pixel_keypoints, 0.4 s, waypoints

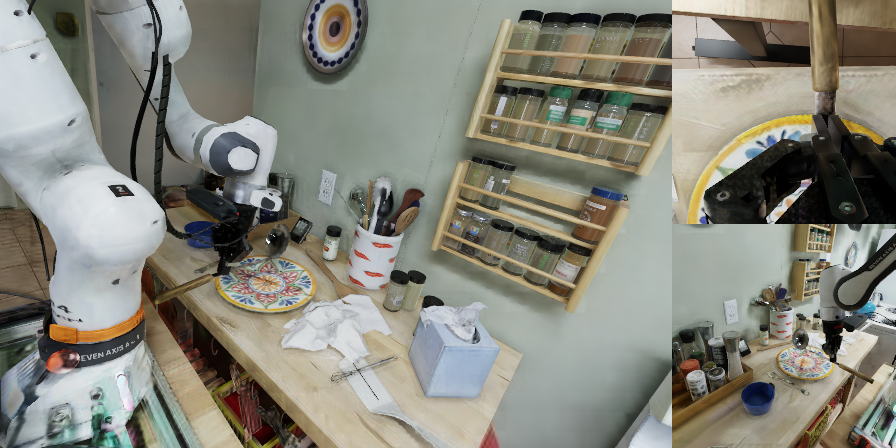R -263 104 770, -31 93 21, -74 -37 56, 8. Camera 521, 18 -91 -37

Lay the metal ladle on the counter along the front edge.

R381479546377552547370548532
